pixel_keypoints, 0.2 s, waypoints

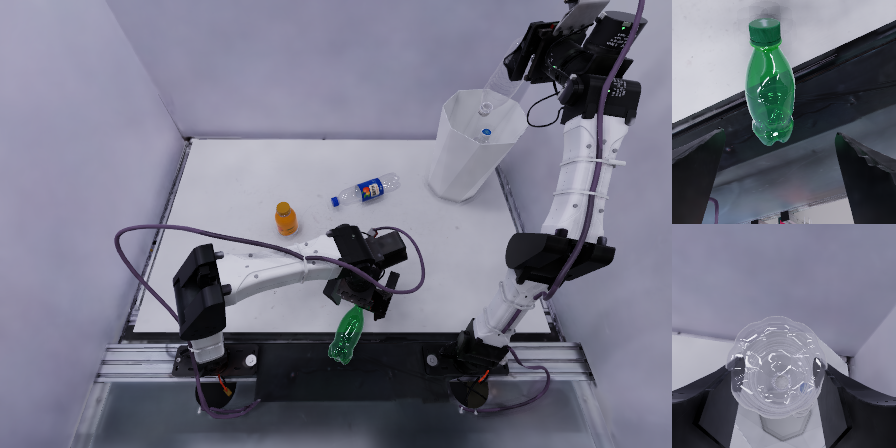R 387 -344 647, -13 -75 65, 99 -13 5, 58. L 50 190 729, 15 48 86, 90 28 -32, 93. Camera 854, 0 -51 -86

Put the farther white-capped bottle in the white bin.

R720297535677263539694260535 L515608513538652511490621501
